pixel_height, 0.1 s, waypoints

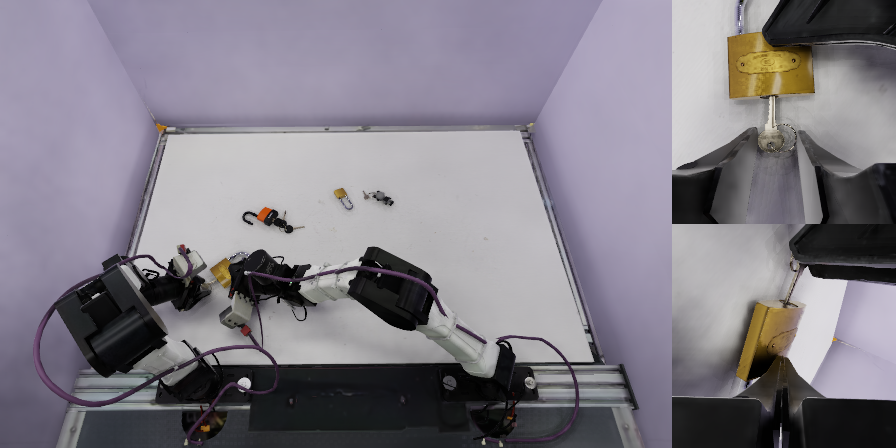R -274 926 424, -84 51 21, -50 -86 11, 0. L -336 926 383, 62 58 52, 62 4 -78, 29. Camera 953, -1 86 51, 100 2 0

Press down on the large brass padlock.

R234273017497499496500 L205285027501499500471
